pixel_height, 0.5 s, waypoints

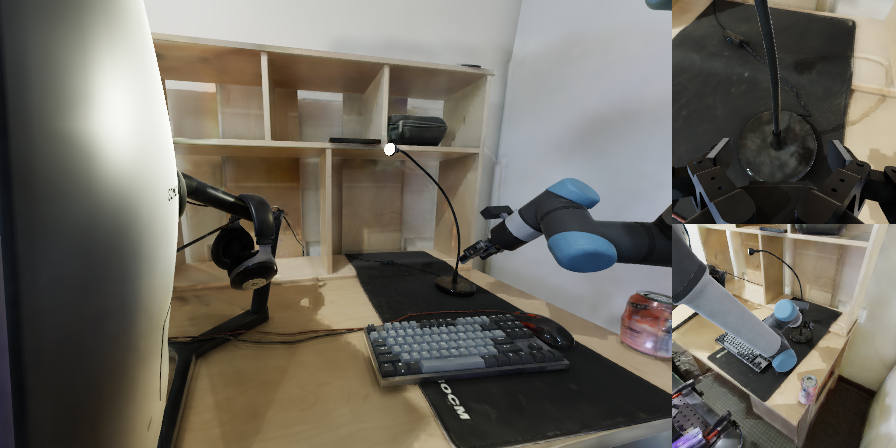R 418 214 644, -27 71 65, 92 0 38, 85. Camera 339, 0 16 99, 100 0 0

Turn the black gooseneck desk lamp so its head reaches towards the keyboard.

R458262101500500500496
